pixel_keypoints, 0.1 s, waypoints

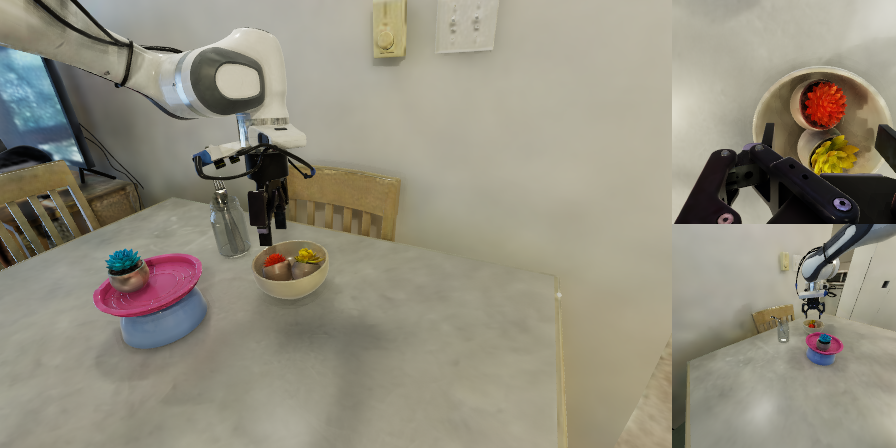R -120 23 645, 2 94 33, 14 -33 93, 84. Camera 428, -7 -89 -45

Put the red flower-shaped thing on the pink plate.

R431436526426542516451512518
